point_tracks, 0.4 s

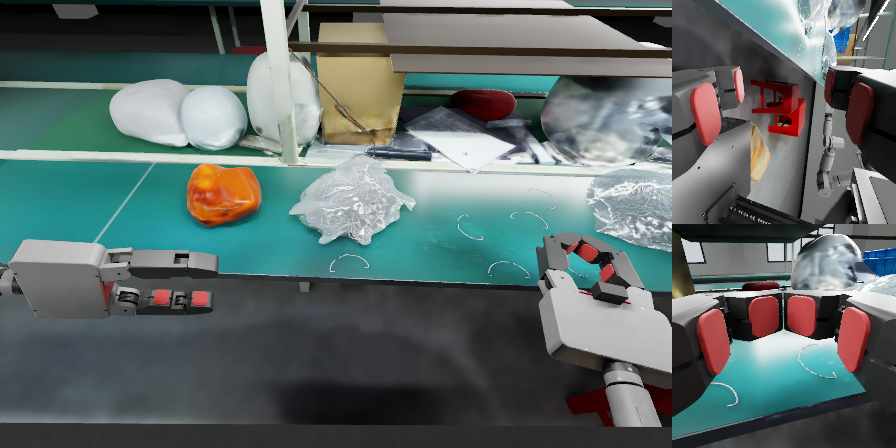R 507 28 680, 29 -66 69, 96 22 -19, 2. L -260 126 652, 93 9 37, 33 -66 -68, 106. Base. Head 0 46. Camera 607, 0 -69 -72
0: (589.0, 281.8, 0.597)
1: (568.9, 236.2, 0.682)
2: (580.0, 238.5, 0.678)
10: (140.8, 284.6, 0.608)
11: (210.5, 268.4, 0.610)
12: (206.6, 301.1, 0.695)
base: (0.000, 0.000, 0.000)
head: (0.000, 0.799)

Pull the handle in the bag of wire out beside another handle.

0: (583.4, 285.2, 0.604)
1: (563.0, 241.0, 0.692)
2: (573.1, 243.1, 0.688)
10: (140.7, 284.5, 0.608)
11: (210.6, 268.4, 0.609)
12: (206.5, 301.0, 0.695)
